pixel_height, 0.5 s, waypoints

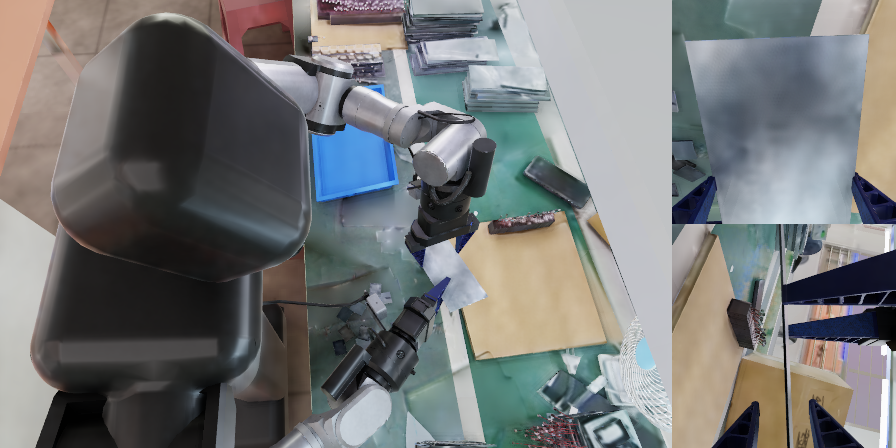R 218 828 259, 58 15 80, -9 -96 25, 31. L 214 834 325, 9 97 -24, 94 0 35, 81. Camera 948, 0 90 43, 100 0 0

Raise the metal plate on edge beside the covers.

R445285121500500500469 L439256115500500500487
